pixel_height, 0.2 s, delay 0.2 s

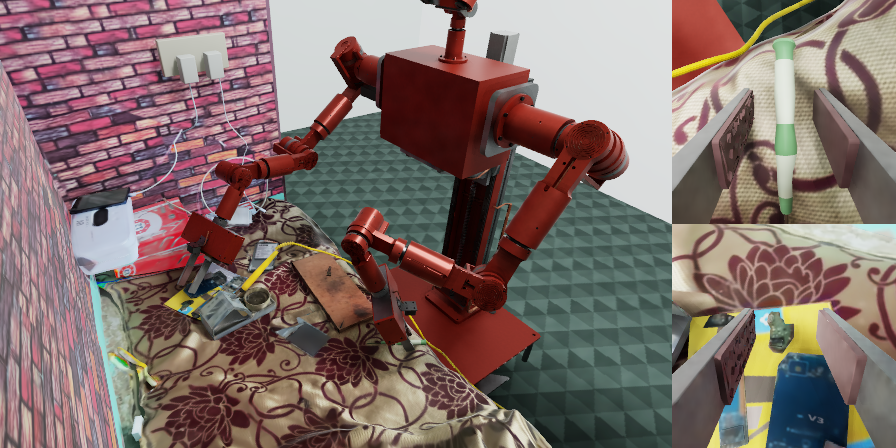R -373 738 809, -44 71 -55, -78 0 62, 38. L 164 777 665, 43 90 1, 1 0 -100, 36. Camera 793, 0 56 83, 100 0 0

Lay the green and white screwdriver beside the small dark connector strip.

R188284055500500500501 L407341013499499500499
